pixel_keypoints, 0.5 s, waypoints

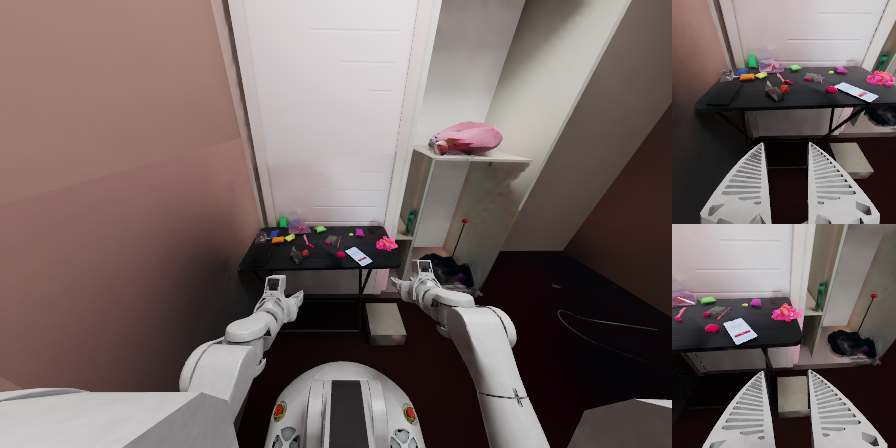R 252 215 737, 1 9 100, 100 1 -1, 59. L -158 247 683, 1 8 100, 100 1 -1, 61. Base. Camera 633, 0 -87 -50

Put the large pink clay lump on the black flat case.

R578595500553584500577584500 L445621500468604500443604500 B522488500
